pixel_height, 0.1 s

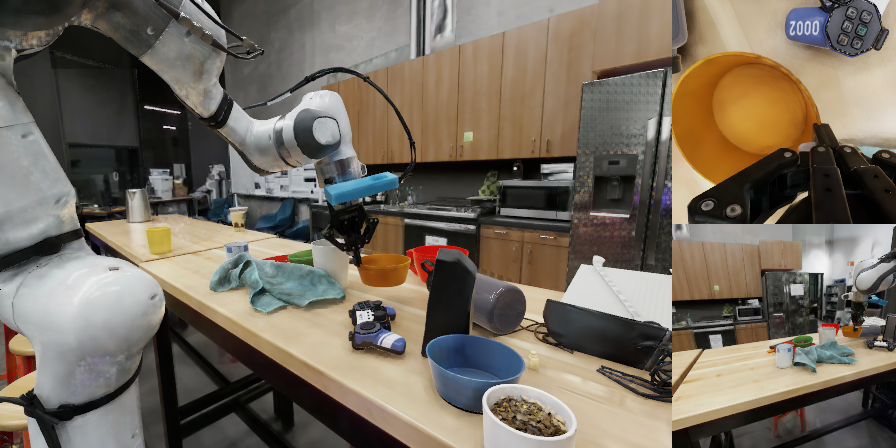R 38 188 705, 18 98 4, -92 19 -33, 2. Camera 295, -1 15 99, 100 4 0

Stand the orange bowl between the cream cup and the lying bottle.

R360277068503500501498
